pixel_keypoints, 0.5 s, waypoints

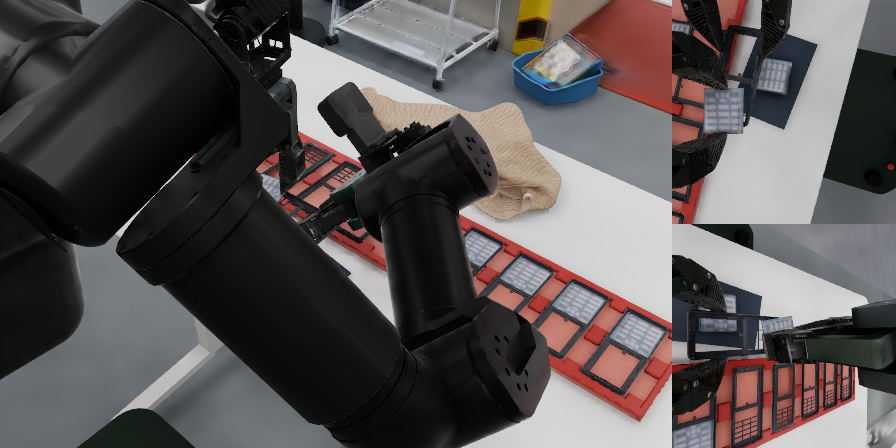R -35 -4 1052, -54 23 81, 64 -52 57, 54. L -96 -55 1075, 0 75 67, -89 -30 34, 51. Camera 763, 0 -74 -67

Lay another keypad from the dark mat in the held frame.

R517451511455501515483469507 L425330508412425509448451505
